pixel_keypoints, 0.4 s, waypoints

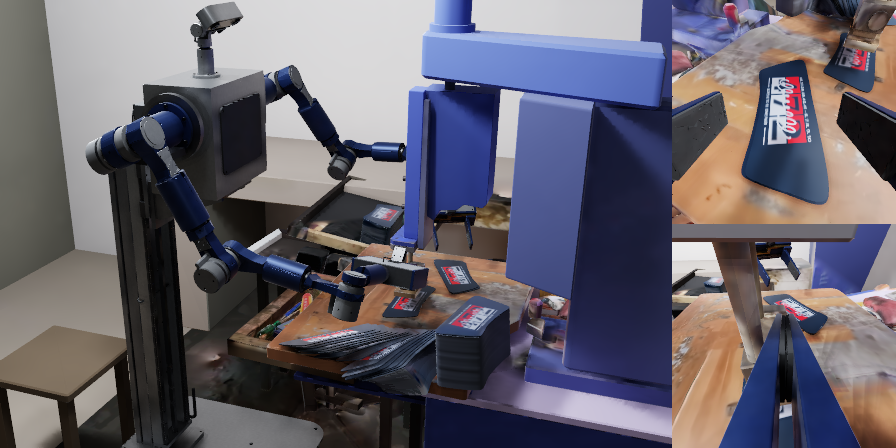R 182 107 1866, 48 -1 88, 87 17 -47, 0. L 319 53 2114, 7 78 -62, -100 4 -6, 86. Camera 846, 0 -94 -34

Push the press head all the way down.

R555580503572575503579578503 L610480499596532499637530499
